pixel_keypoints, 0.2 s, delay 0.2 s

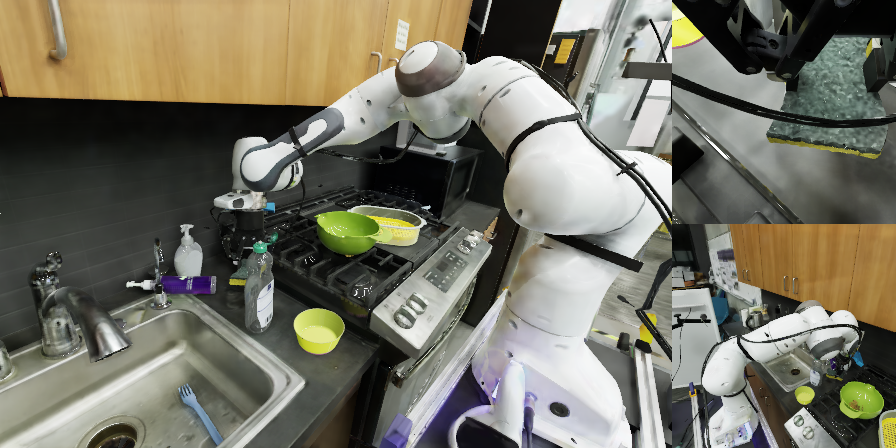R -233 124 877, -5 99 16, -99 -3 -12, 48. Camera 687, 11 -91 -39

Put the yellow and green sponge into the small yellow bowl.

R413505497419571495408571500
